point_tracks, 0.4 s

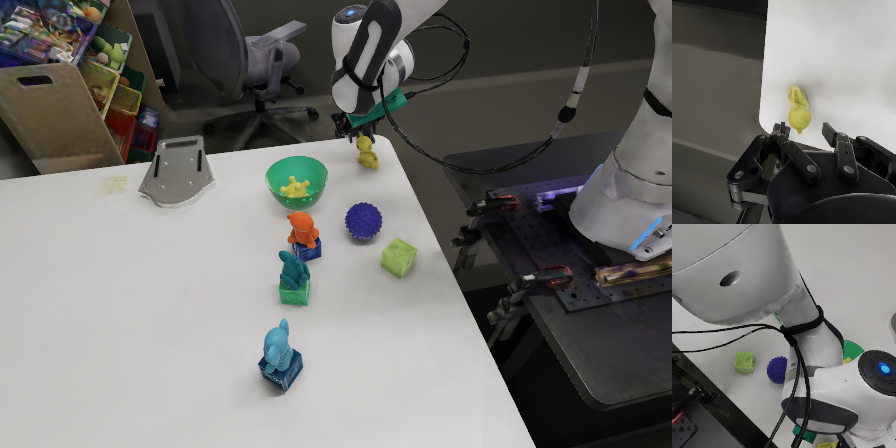R 67 -236 1074, 11 49 87, -91 39 -10, 63. Camera 726, 0 -67 -74
0: (358.4, 100.6, 0.970)
1: (375.7, 128.8, 1.078)
2: (347.1, 140.5, 1.070)

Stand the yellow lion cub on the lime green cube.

0: (359.2, 103.8, 0.975)
1: (377.2, 131.2, 1.082)
2: (348.5, 143.2, 1.075)
